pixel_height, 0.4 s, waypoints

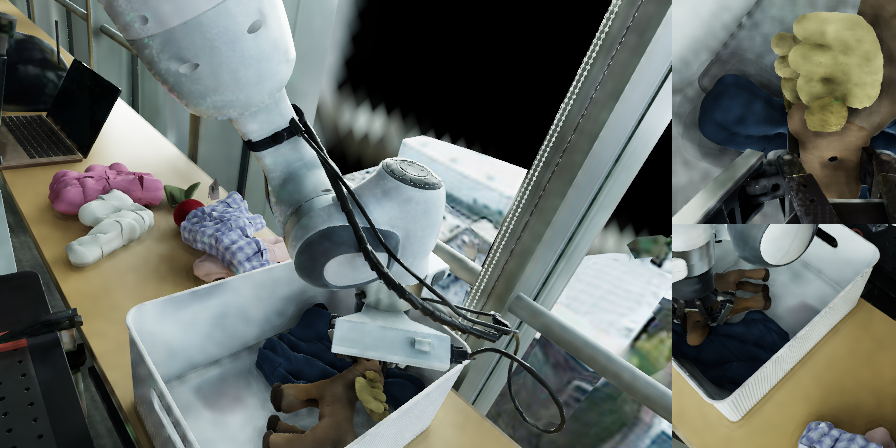R 163 489 457, 13 98 12, -99 11 11, 40. Camera 554, 11 48 87, 97 -22 0

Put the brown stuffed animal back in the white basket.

R369369051502500497519
